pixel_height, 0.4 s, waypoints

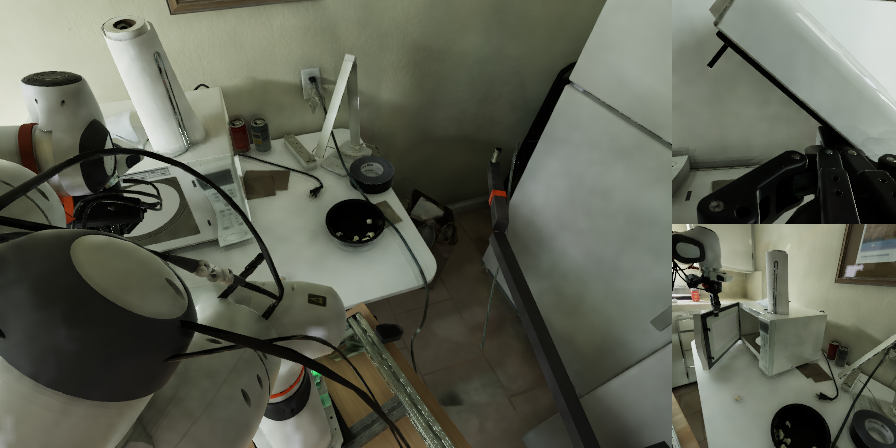R -447 571 470, -18 98 -3, -94 -17 -31, 0. Camera 862, 0 74 67, 100 0 0

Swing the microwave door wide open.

R086264295490492493499
